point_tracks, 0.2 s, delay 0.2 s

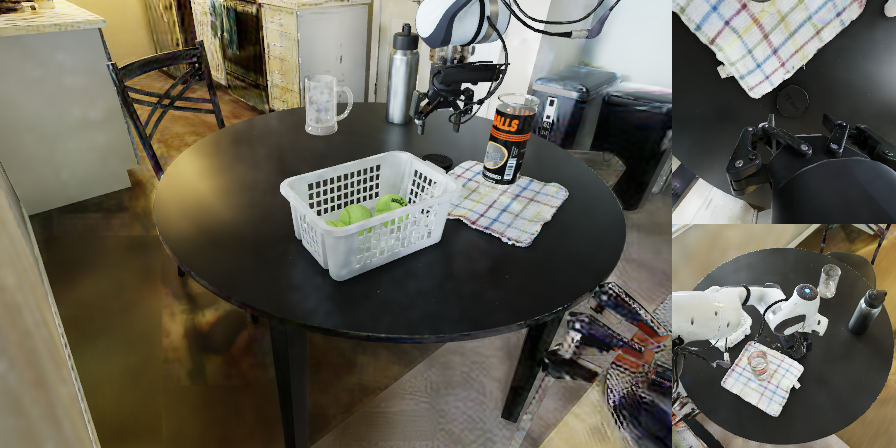R 253 -225 1020, 0 83 55, -98 12 -17, 88. Camera 461, 0 -83 -56
0: (445.2, 83.3, 0.953)
1: (458.6, 131.2, 1.029)
2: (417.7, 134.7, 1.011)

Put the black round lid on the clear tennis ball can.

0: (445.0, 101.0, 0.968)
1: (458.2, 147.0, 1.043)
2: (417.8, 150.7, 1.025)
